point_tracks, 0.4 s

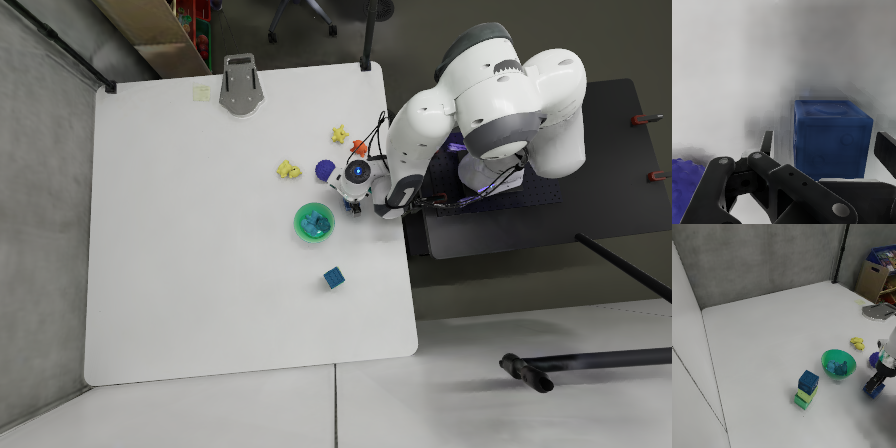R 59 -90 1123, 0 15 99, 25 96 -14, 87. Camera 1131, 0 -15 -99
0: (353.0, 192.6, 1.005)
1: (347.7, 187.5, 1.131)
2: (354.9, 213.8, 1.116)

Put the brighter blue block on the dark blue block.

0: (352.9, 192.7, 1.005)
1: (347.6, 187.5, 1.131)
2: (354.9, 213.7, 1.116)
